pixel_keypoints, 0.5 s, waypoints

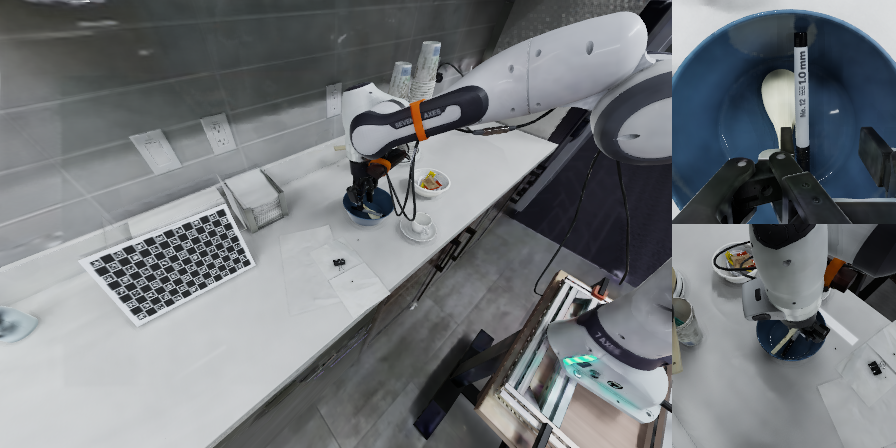R 98 -70 775, 14 75 64, -66 55 -51, 48. Camera 601, 1 -67 -74

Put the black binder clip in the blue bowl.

R506489262514530294494537321
